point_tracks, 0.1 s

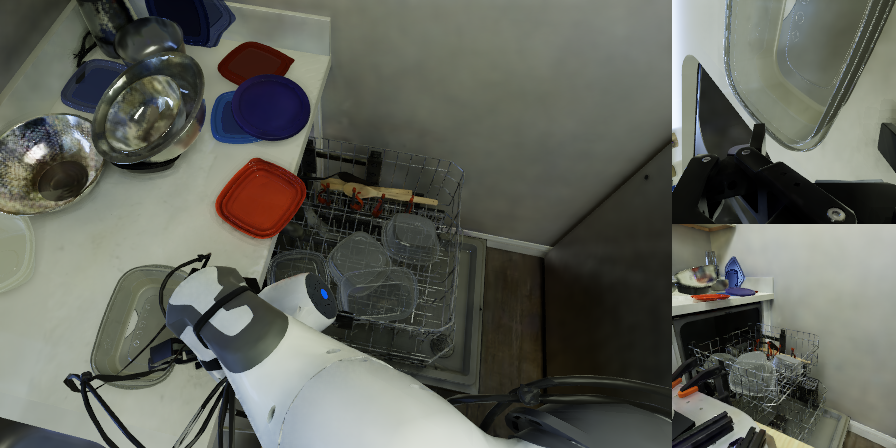R -277 241 741, -76 43 49, 62 23 75, 83. Camera 825, 0 -45 -89
0: (218.4, 343.6, 0.682)
1: (146.7, 364.2, 0.702)
2: (200.4, 363.4, 0.780)

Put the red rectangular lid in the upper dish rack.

0: (220.9, 343.9, 0.680)
1: (149.1, 364.6, 0.701)
2: (203.0, 363.7, 0.779)
